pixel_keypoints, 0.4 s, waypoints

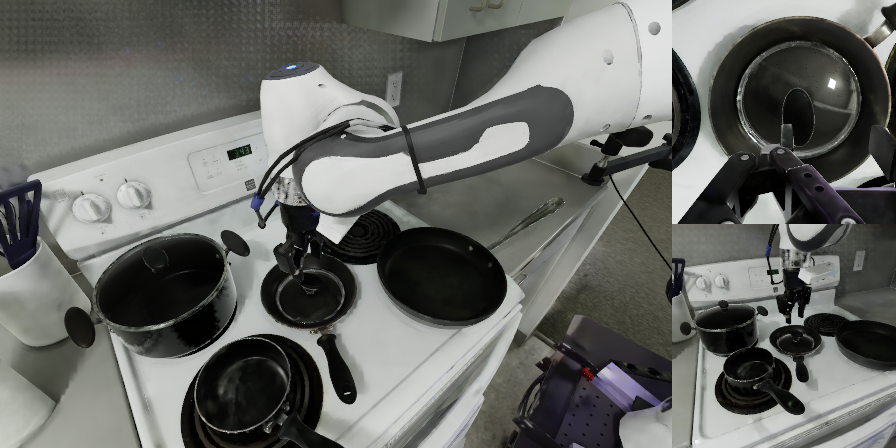R -53 76 614, 0 76 65, -49 57 -66, 60. Camera 589, 0 -76 -64

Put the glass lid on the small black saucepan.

R468473535481525534463570523
